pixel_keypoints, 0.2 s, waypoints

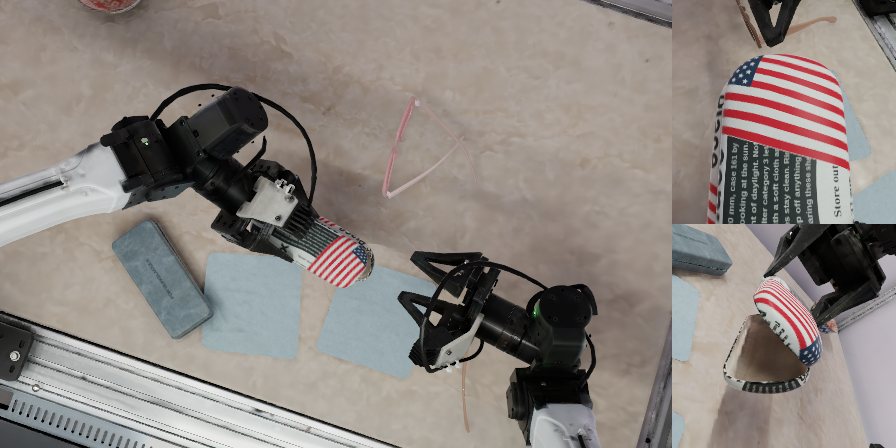R 98 70 974, -87 -43 25, 17 -73 -67, 68. L -49 12 980, 68 53 51, -52 84 -17, 57. Camera 1125, 0 -14 -99

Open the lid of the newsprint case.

R688676488597632503614562522 L373403522443509509457442526
